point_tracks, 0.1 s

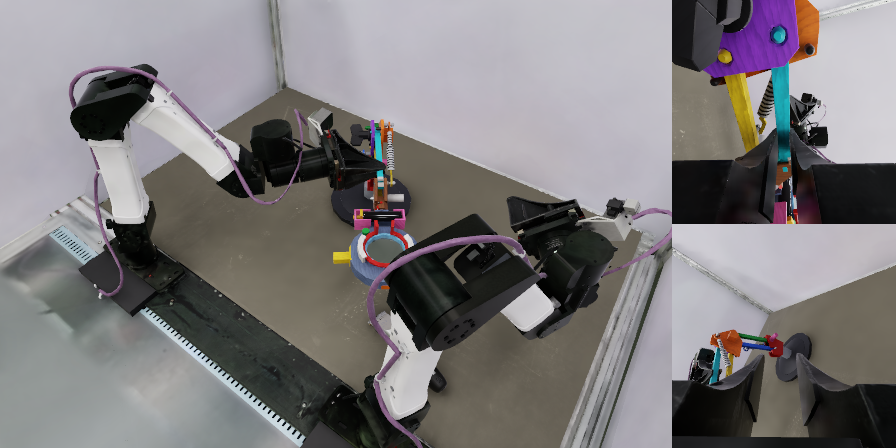R 320 -29 769, 5 -77 64, 62 52 59, 34. L 76 -107 826, 97 -22 11, -2 -53 -85, 11. Camera 776, -1 -68 -73
0: (538.0, 264.7, 0.693)
1: (515.3, 198.5, 0.753)
2: (527.0, 215.6, 0.785)
10: (313.7, 179.7, 0.813)
11: (377.2, 161.0, 0.813)
12: (376.3, 171.7, 0.839)

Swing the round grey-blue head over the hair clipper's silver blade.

0: (537.9, 264.8, 0.693)
1: (515.2, 198.6, 0.753)
2: (527.0, 215.7, 0.785)
10: (313.7, 179.8, 0.813)
11: (377.5, 158.7, 0.807)
12: (376.2, 174.2, 0.845)
